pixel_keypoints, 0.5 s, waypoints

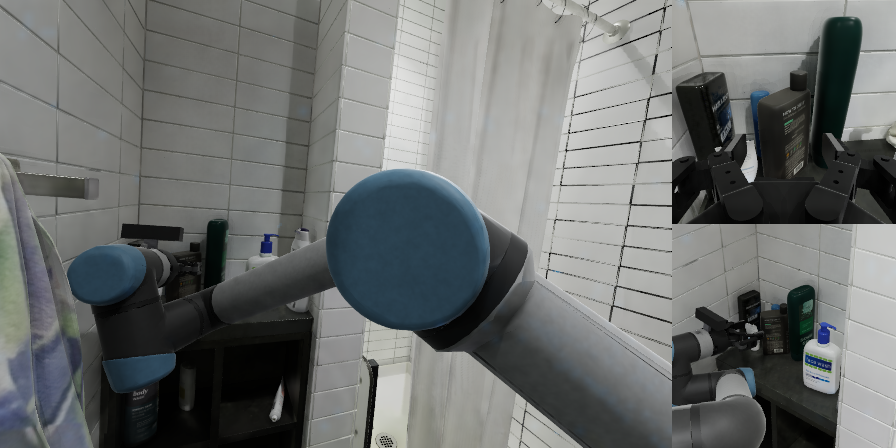R -373 98 616, -28 12 95, 96 7 27, 67. Camera 591, 9 -99 -8

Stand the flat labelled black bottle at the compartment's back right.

R322565624326556616364560599
